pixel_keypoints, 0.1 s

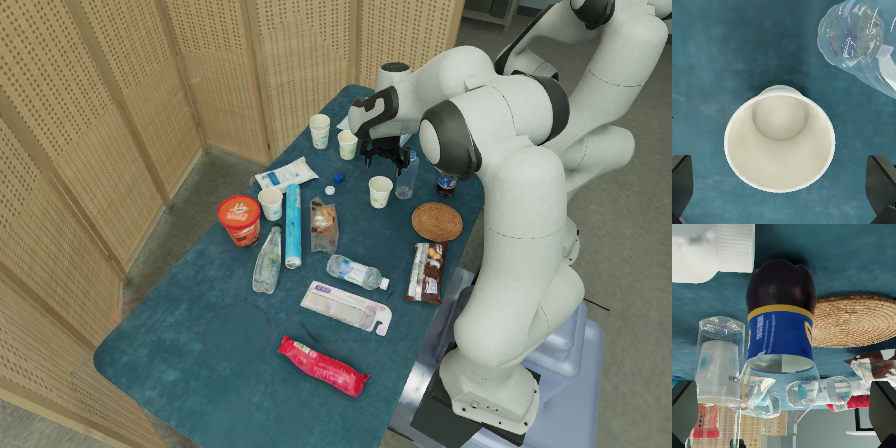R 430 -223 1305, -66 74 13, 60 62 -50, 85. L 141 -164 1236, 0 64 77, 90 34 -28, 85. Camera 997, 0 -63 -78

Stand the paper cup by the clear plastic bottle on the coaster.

R662351502623382502648408502 L551372496564428496529412498
